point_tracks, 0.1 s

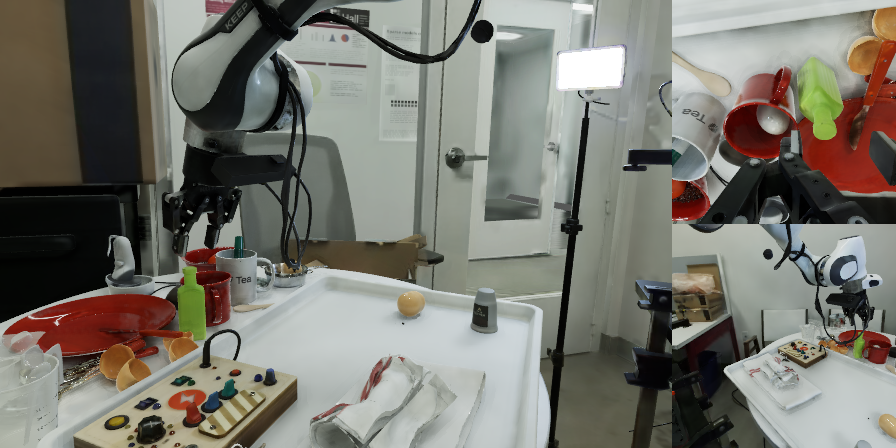R -224 36 716, -26 91 34, -54 15 -83, 57. Camera 328, 1 -98 -18
0: (207.7, 175.4, 0.676)
1: (213.8, 242.1, 0.748)
2: (175.2, 251.4, 0.685)

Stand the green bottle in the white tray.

0: (203.1, 197.9, 0.690)
1: (209.7, 261.0, 0.762)
2: (171.3, 271.9, 0.699)
